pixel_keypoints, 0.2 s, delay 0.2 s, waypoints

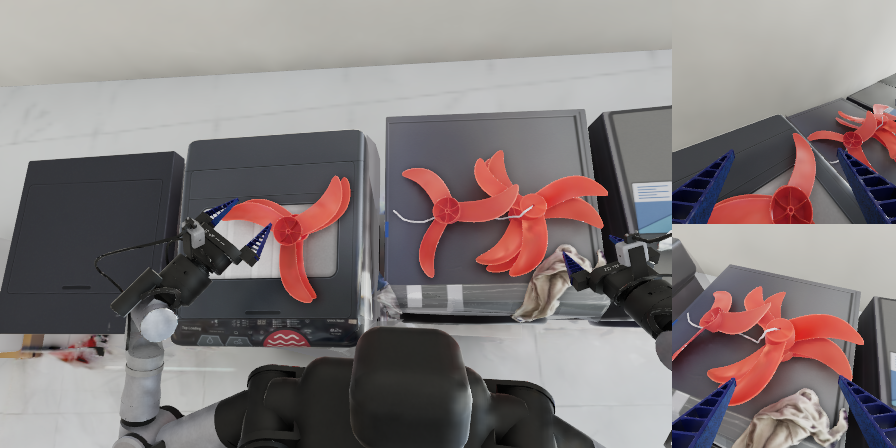R 553 50 874, -17 -58 80, 94 -35 -5, 103. L -184 -22 870, 63 -73 28, 77 52 -37, 103. Camera 1162, -15 -25 -96

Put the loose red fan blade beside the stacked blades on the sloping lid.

L425512513486490481455435495
